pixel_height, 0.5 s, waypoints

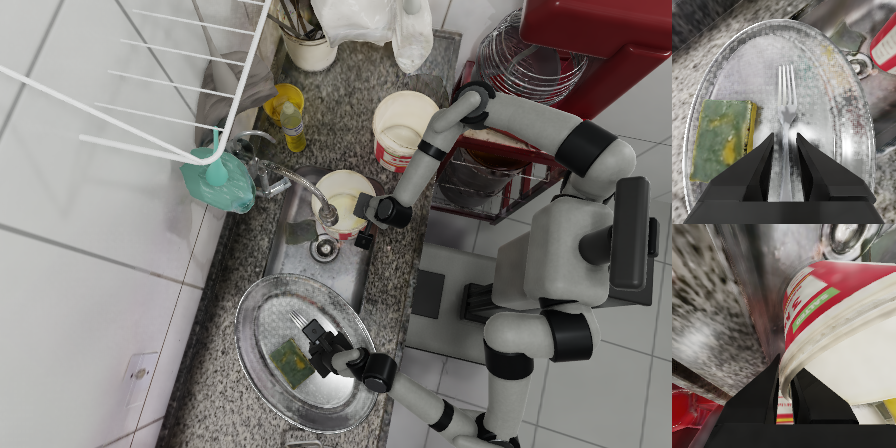R 90 1175 339, 2 97 25, -94 -6 32, 10. L -64 1141 -22, -47 81 35, 73 13 67, 27. Camera 1197, -1 97 25, 100 1 0

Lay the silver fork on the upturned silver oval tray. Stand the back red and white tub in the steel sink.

R372210020500500502524 L300347093481502475549
